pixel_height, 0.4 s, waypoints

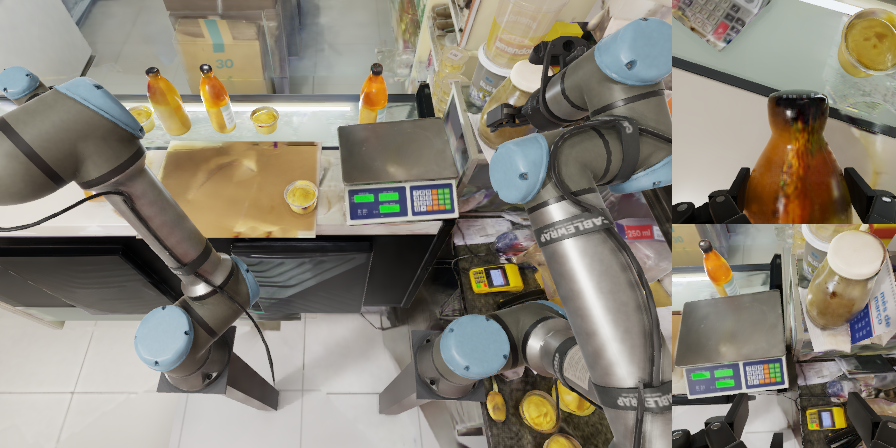R 357 532 532, 3 87 50, 100 -2 -3, 88. L -731 851 764, -9 96 27, 95 0 32, 84. Camera 956, 1 86 51, 100 -1 0

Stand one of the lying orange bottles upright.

L081151155557500519461
